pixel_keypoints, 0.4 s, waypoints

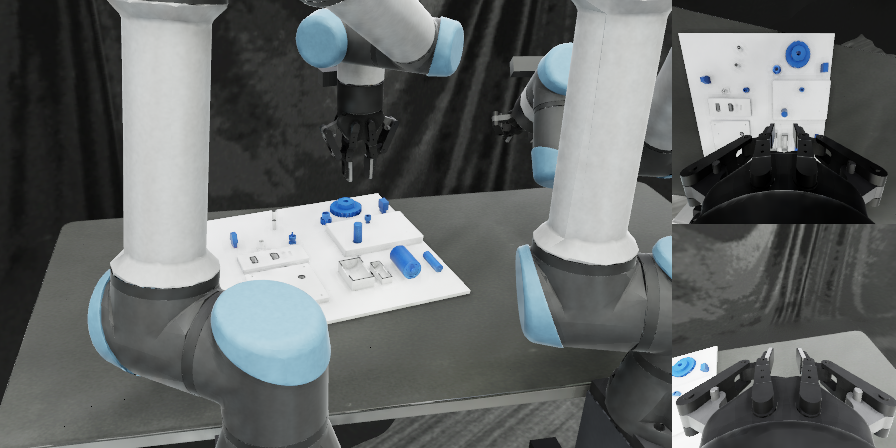R 330 -161 1298, 2 20 98, 100 0 -2, 34. L 38 -94 1231, -1 88 47, 94 -16 31, 28. Camera 661, 0 -88 -47

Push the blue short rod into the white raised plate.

R701331500669366500697366500 L524313500536412501508418499
